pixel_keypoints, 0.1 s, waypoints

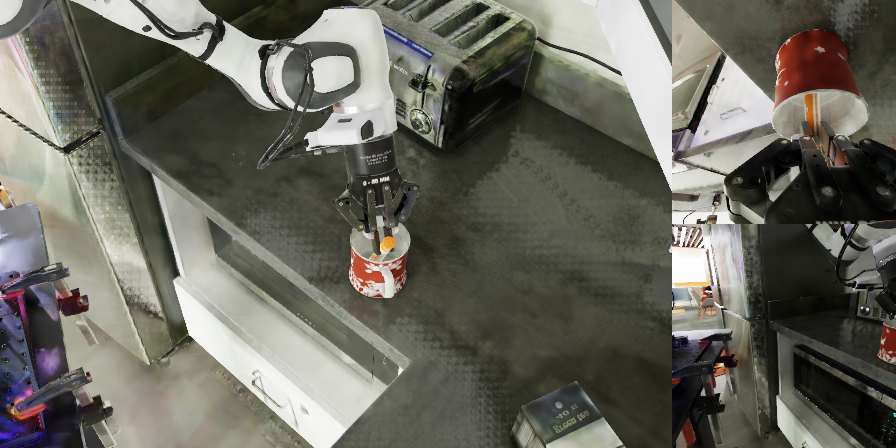R 70 31 1102, 15 95 28, 96 -21 19, 16. Camera 963, 0 -64 -77

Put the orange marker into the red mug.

R537418506532536510563526511
